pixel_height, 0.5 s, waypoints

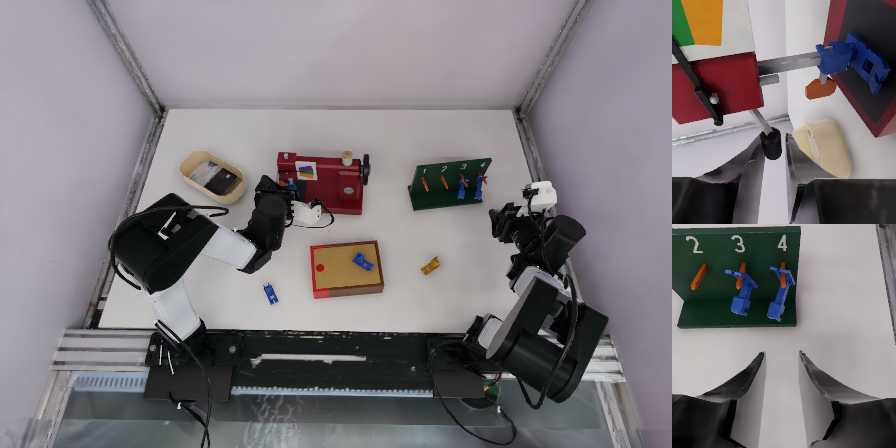R 378 759 444, -11 25 96, 99 0 12, 24. L -179 766 537, 6 25 97, -5 97 -25, 14. Camera 874, -1 88 48, 100 1 0

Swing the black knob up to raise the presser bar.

R502212116500500500499 L265174150508500496499
